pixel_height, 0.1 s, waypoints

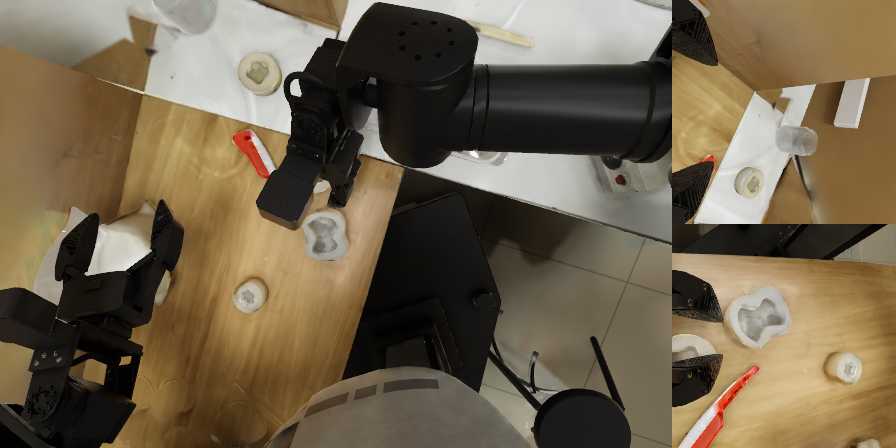R -102 627 -29, -19 87 -46, -92 0 39, 32. L -333 502 -34, -16 60 78, 98 1 19, 92. Camera 700, -12 99 -11, 99 12 0

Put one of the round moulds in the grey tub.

R322207073512488497499
